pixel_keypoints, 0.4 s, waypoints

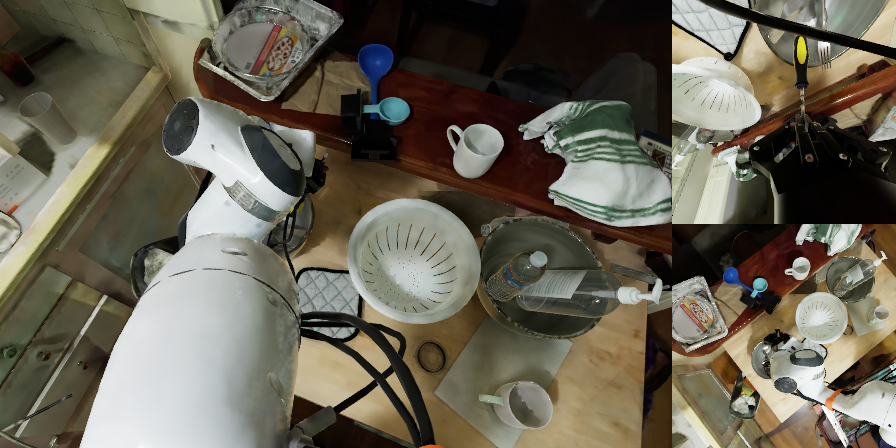R -32 -109 762, 43 1 90, -54 -80 27, 7. Camera 897, 0 -43 -90

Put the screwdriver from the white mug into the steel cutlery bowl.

R447419569481436561476424558
